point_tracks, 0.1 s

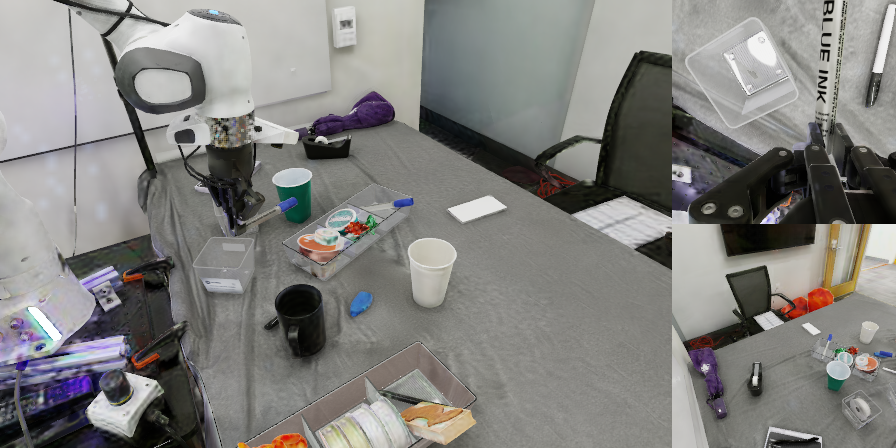R -177 3 770, -5 82 58, 77 39 -50, 14. Camera 617, -6 -82 -57
0: (230.9, 165.7, 0.701)
1: (231.1, 221.7, 0.778)
2: (243.6, 229.2, 0.761)

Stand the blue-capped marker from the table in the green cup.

0: (238.1, 112.9, 0.699)
1: (232.0, 178.5, 0.761)
2: (241.2, 181.8, 0.754)
